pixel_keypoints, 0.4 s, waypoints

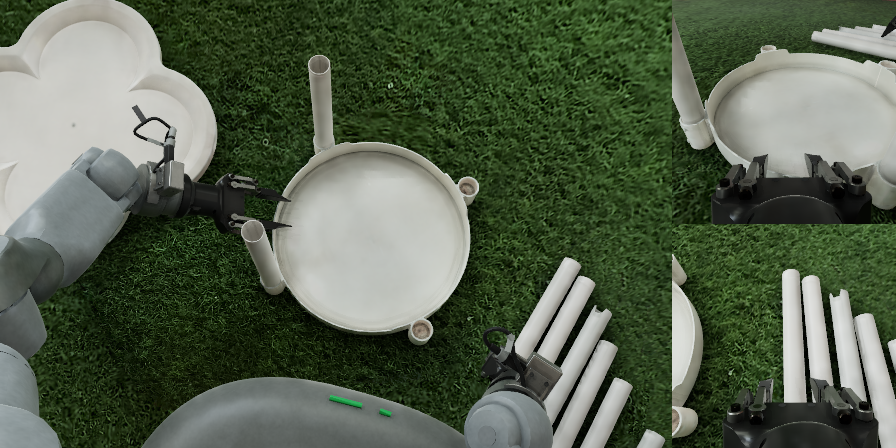R 272 201 1169, 26 -13 96, 84 52 -16, 42. L -84 -18 1266, 83 13 55, 4 96 -29, 41. Camera 1244, 0 -29 -96

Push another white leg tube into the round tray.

R668744545657691540689721541 L382467500449512499448455500
